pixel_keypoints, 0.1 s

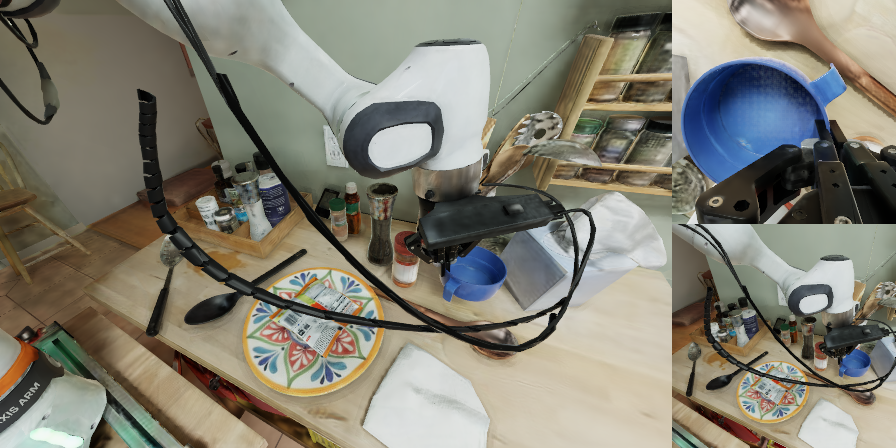R 195 80 469, 23 79 57, -97 21 10, 4. Camera 449, -8 -81 -59

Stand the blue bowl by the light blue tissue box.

R615507557617578554608581551
